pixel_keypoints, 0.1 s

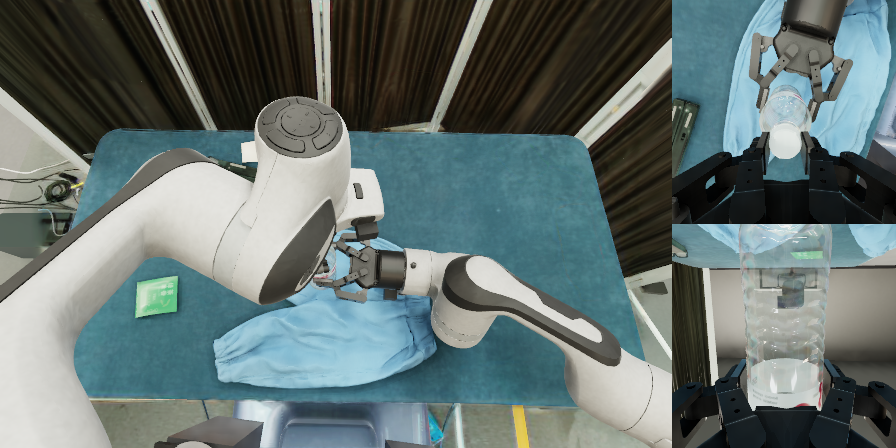R -27 77 705, -100 -9 3, -9 93 -36, 59. L -34 36 599, -2 35 93, 17 92 -35, 27. Camera 868, 0 -37 -93

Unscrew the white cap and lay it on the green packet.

R547567500488545490485574510 L475491503484538511476525492
